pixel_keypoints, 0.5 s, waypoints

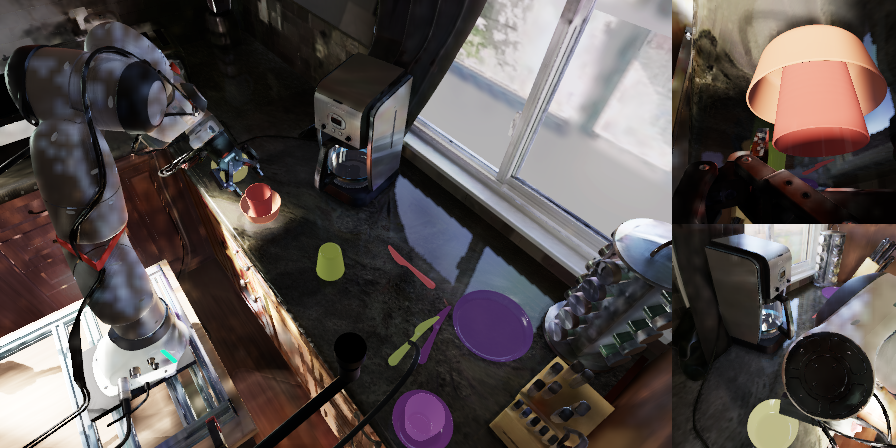R -243 -108 1178, 58 75 30, 55 -64 54, 88. Camera 915, 0 -65 -76

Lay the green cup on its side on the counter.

R438421437443495417476468408
